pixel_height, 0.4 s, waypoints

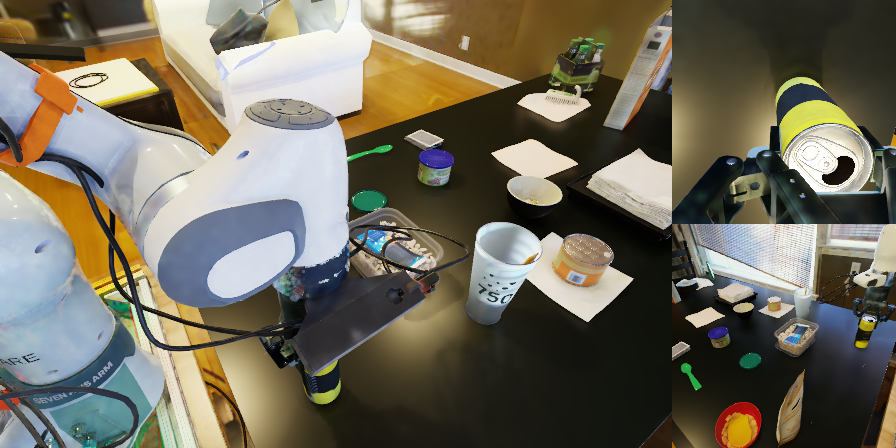R -38 462 270, 0 100 0, -82 0 -58, 55. Camera 575, -2 65 76, 100 3 0

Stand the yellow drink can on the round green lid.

R313315190501501500499
